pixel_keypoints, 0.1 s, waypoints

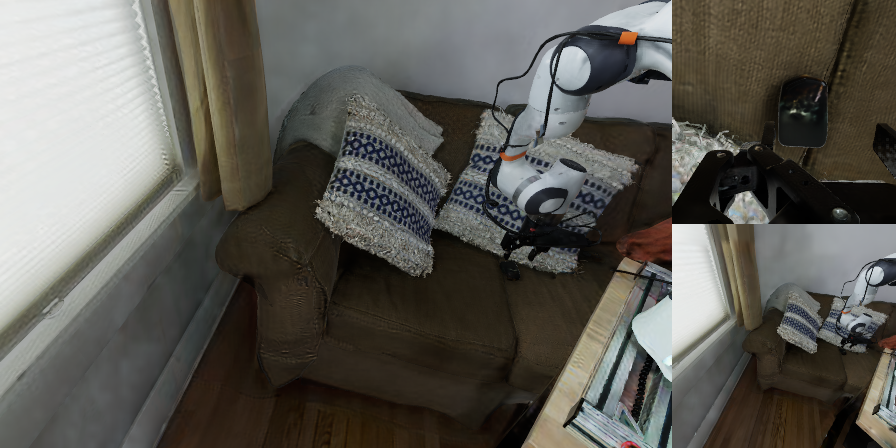R 579 108 1098, -6 75 65, -100 -6 -3, 71. Camera 932, 6 -80 -60

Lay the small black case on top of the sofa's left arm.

R693522533692563530661560531
